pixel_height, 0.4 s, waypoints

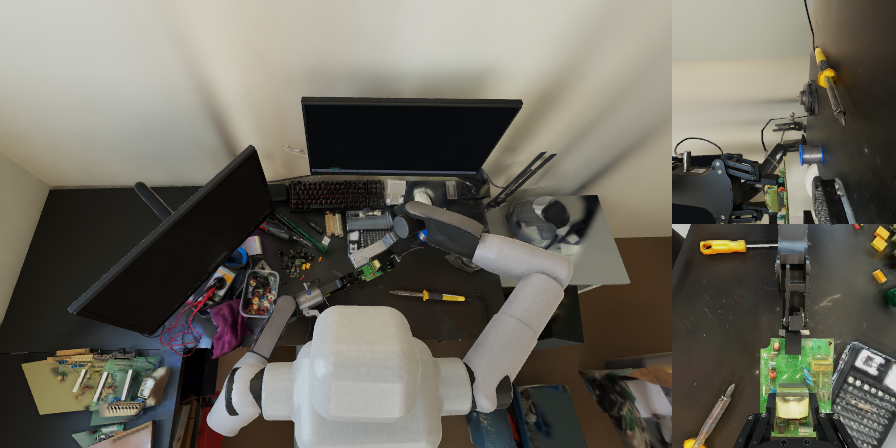R 124 1069 339, -23 97 -12, -44 0 90, 29. L 69 1094 310, 90 0 44, -1 100 1, 25. Camera 1192, -1 91 41, 100 1 0

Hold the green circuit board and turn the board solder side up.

R377264123500500500471 L365273098500500500499
